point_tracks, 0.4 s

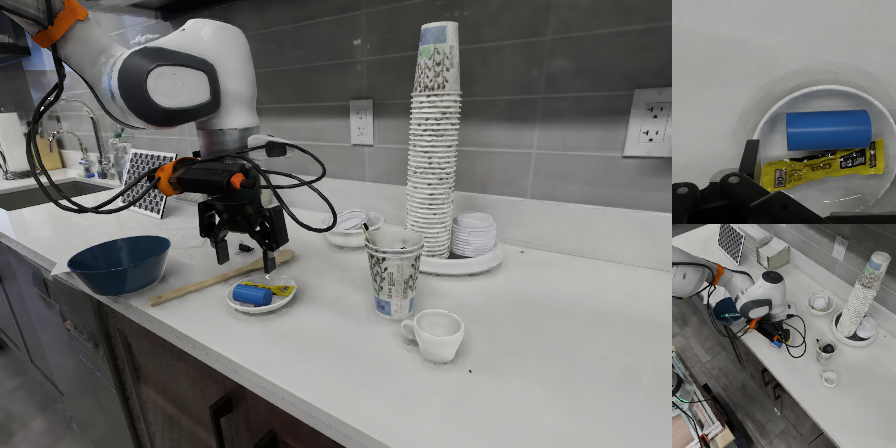R -143 69 594, 4 95 32, -90 -10 42, 88. Camera 332, -5 -94 -33
0: (237.1, 194.3, 0.557)
1: (274.8, 272.7, 0.572)
2: (220.4, 262.6, 0.617)

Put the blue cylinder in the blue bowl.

0: (239.9, 192.1, 0.562)
1: (278.0, 269.3, 0.579)
2: (223.5, 259.6, 0.624)
